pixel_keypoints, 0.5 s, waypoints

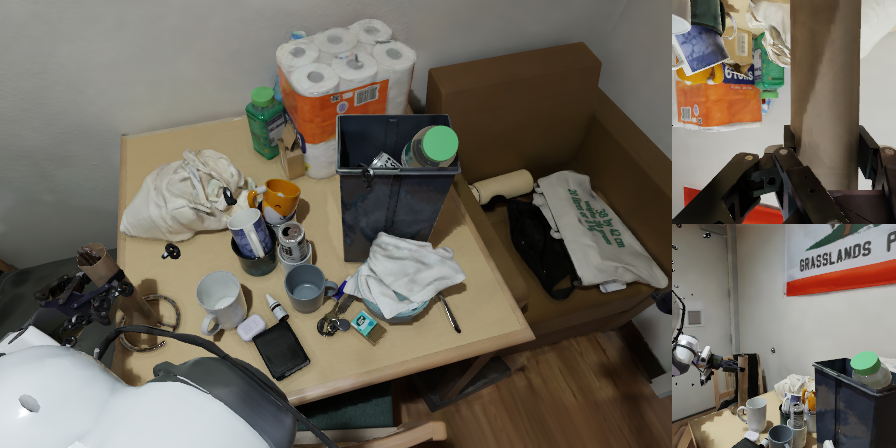R -415 89 781, 26 -60 76, -96 -23 14, 46. Camera 919, 0 -57 -82

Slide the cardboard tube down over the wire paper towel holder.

R222649502287579500258567501
